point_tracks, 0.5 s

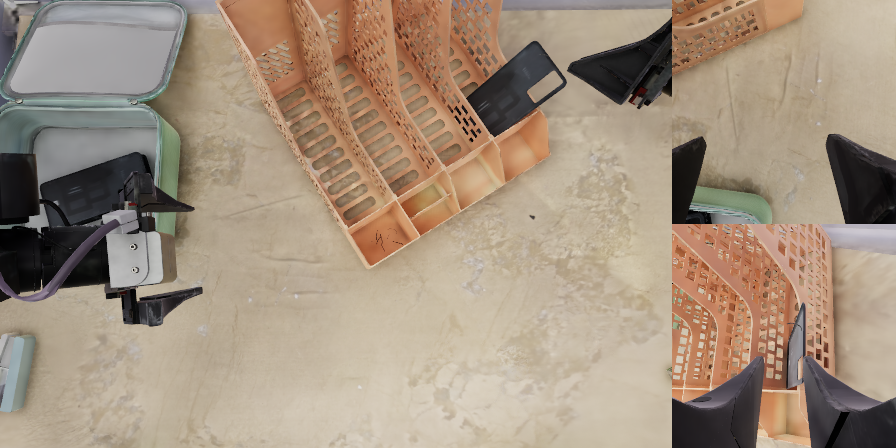R 311 -203 568, -70 -60 38, 67 -37 64, 29. L -166 31 523, 81 -4 58, 13 99 -11, 88. Camera 713, -2 -13 -99
0: (682.3, 109.5, 0.522)
1: (580.1, 63.4, 0.553)
2: (592.6, 57.9, 0.584)
10: (69.9, 260.0, 0.454)
11: (195.2, 298.2, 0.518)
12: (186.3, 204.3, 0.529)

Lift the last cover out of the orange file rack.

0: (650.8, 117.2, 0.556)
1: (555.6, 74.3, 0.589)
2: (567.7, 70.7, 0.621)
10: (72.0, 258.8, 0.457)
11: (196.1, 297.7, 0.521)
12: (187.5, 204.2, 0.533)
